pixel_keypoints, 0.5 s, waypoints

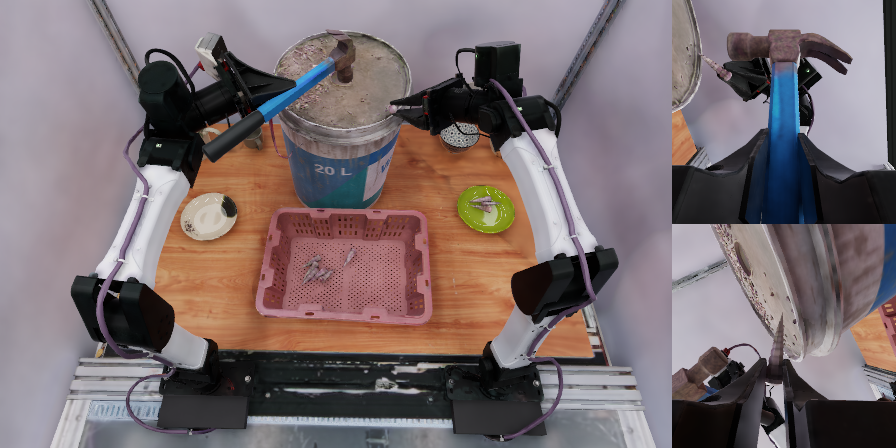R 120 -219 789, -63 -28 73, 19 85 50, 14. L -78 -223 692, 87 -48 14, -3 -33 -94, 25. Camera 968, -2 -51 -86

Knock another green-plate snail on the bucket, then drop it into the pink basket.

R582348520529317502530333495 L387346500452292517453303484
